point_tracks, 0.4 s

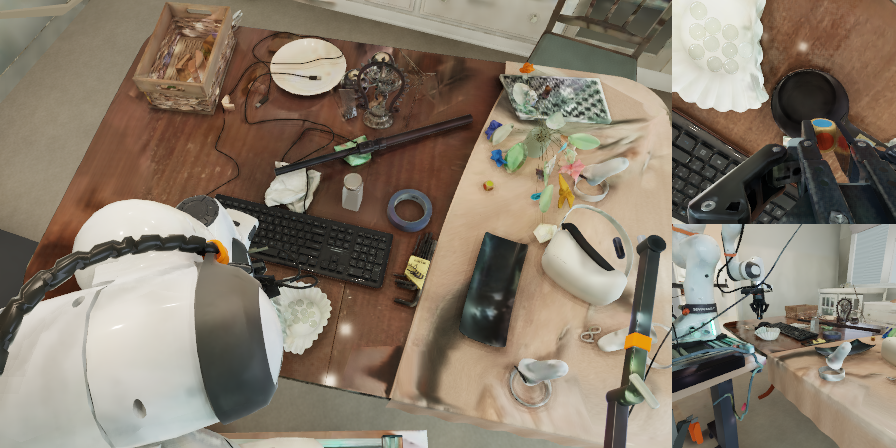R -200 137 1000, 1 46 89, -93 33 -16, 20. Camera 1065, 0 -45 -89
0: (228.1, 268.0, 0.894)
1: (249.5, 286.2, 1.004)
2: (231.0, 293.0, 0.997)

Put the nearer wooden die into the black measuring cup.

0: (237.3, 281.4, 0.956)
1: (252.1, 298.4, 1.065)
2: (243.3, 301.6, 1.061)
